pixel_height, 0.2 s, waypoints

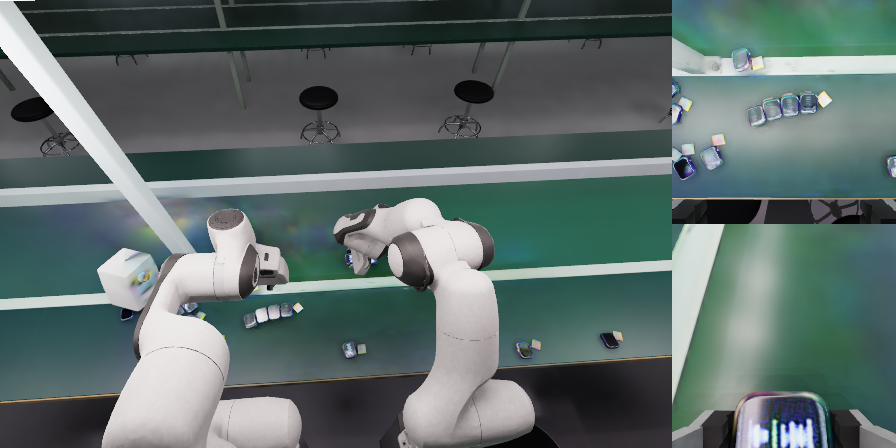R 49 1076 704, -39 92 -5, -11 0 99, 50. L -226 793 429, -2 100 0, 100 2 5, 78. Camera 1107, -1 78 63, 100 1 0

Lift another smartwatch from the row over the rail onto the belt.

R349258023500501497495
